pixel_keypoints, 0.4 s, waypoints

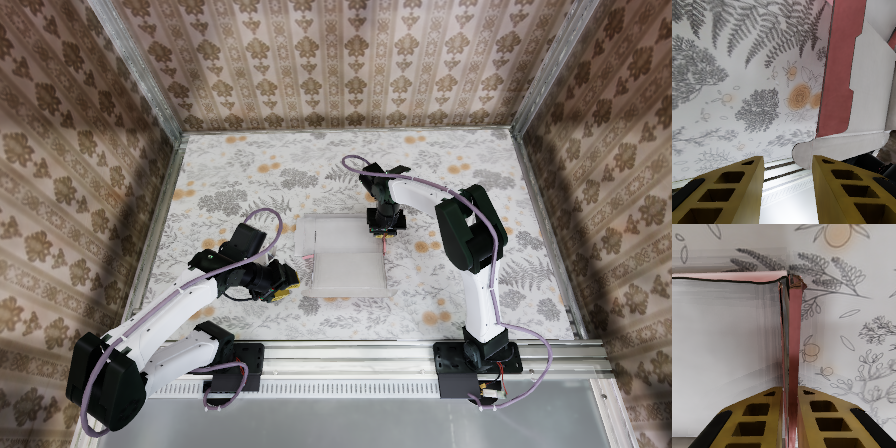R 135 29 1048, 2 51 86, 100 0 -2, 5. L -110 154 894, 60 33 73, 73 -60 -33, 26. Camera 946, -3 -50 -86

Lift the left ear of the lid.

R551481500545515500551515500 L418577500463586497452599496
